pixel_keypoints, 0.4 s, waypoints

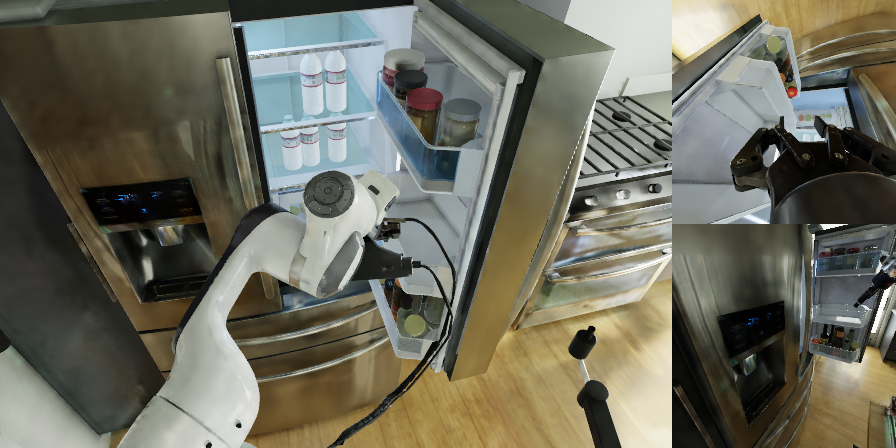R 72 29 892, 24 20 95, -97 9 23, 57. Camera 1322, -2 -74 -68

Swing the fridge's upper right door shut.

R555531507581540506541542508
